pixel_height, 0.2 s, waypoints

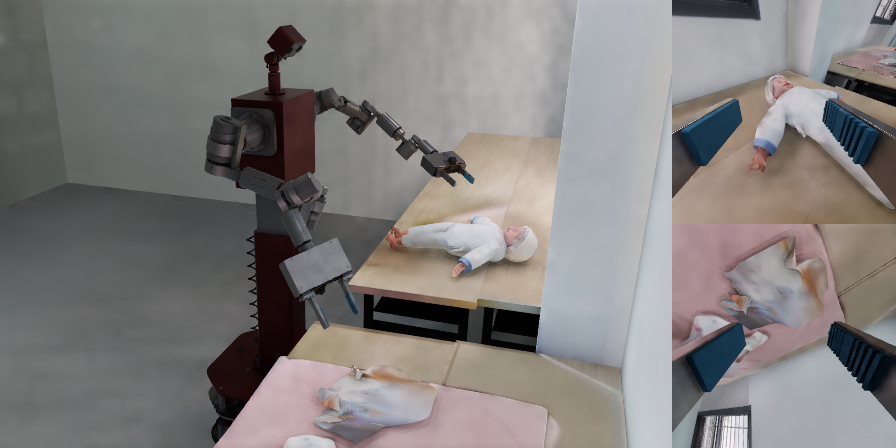R 8 708 1334, 45 79 -42, 83 -19 52, 74. L 462 676 2311, 47 33 -82, -87 0 -49, 74. Base. Camera 888, 0 34 94, 100 0 0

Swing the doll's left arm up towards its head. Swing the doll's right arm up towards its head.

R340315181500500500501 L462181212500500500500 B500500500
